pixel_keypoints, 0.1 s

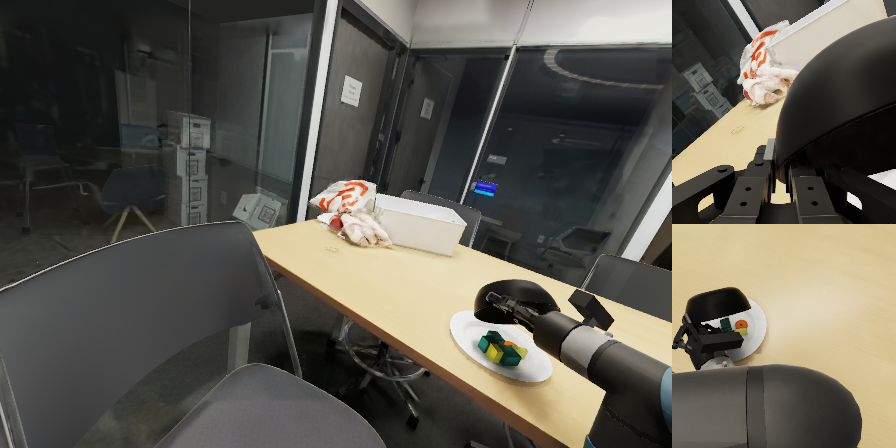R 353 168 594, -29 -21 94, 74 57 35, 6. Camera 442, 18 -93 -33

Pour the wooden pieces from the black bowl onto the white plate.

R720660494660608496664615493
